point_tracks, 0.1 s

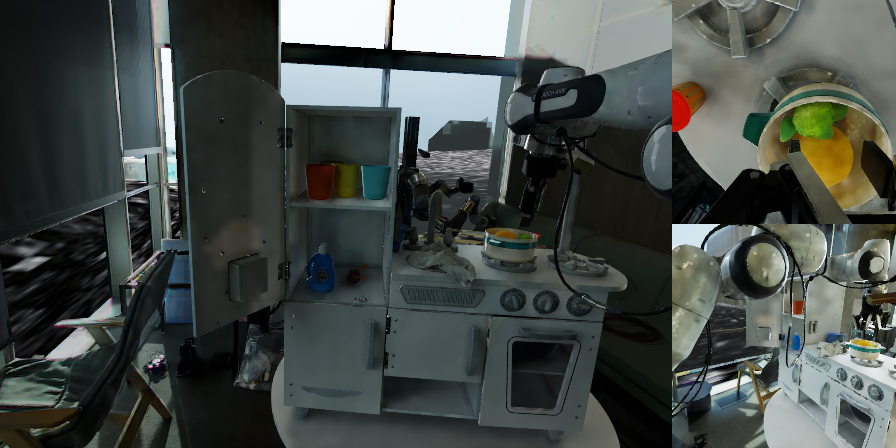R 467 -10 951, -4 91 40, -56 31 -76, 49. Camera 313, 3 -97 -22
0: (539.3, 172.4, 0.903)
1: (529.8, 215.8, 0.977)
2: (524.5, 224.5, 0.925)

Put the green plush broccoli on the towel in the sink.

0: (538.1, 177.5, 0.914)
1: (526.1, 220.0, 0.990)
2: (527.8, 229.7, 0.930)
